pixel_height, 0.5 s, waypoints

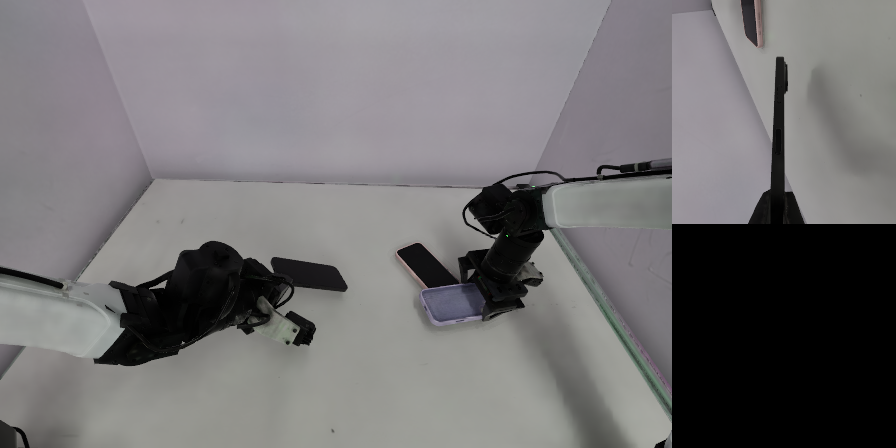R 281 551 417, -10 99 5, -23 -7 97, 75. L -83 469 386, 53 47 71, -43 87 -26, 8. Camera 594, 1 66 76, 100 -1 0

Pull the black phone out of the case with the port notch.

R495309038504497492459 L253278103505478479492
